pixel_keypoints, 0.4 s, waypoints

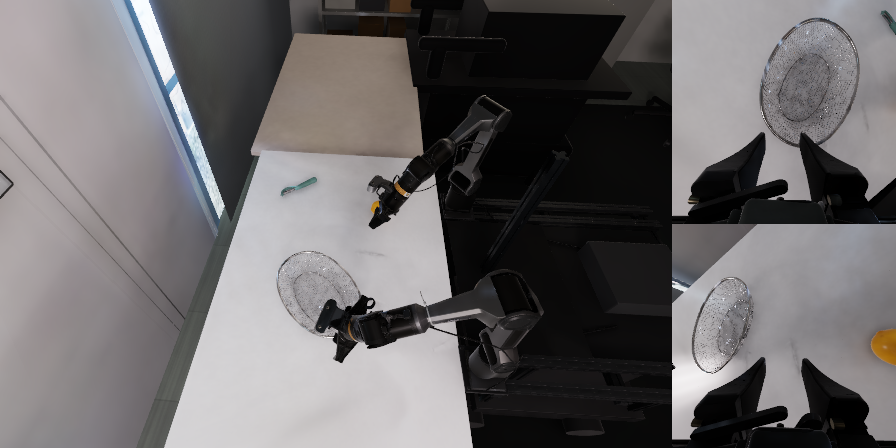R 125 -10 1099, -52 65 56, 37 -42 83, 47. L 17 266 898, -27 25 93, 41 -84 35, 45. Camera 1001, 0 -62 -78

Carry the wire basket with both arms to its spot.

R535518453507556464519550453 L464665547467628538452652558
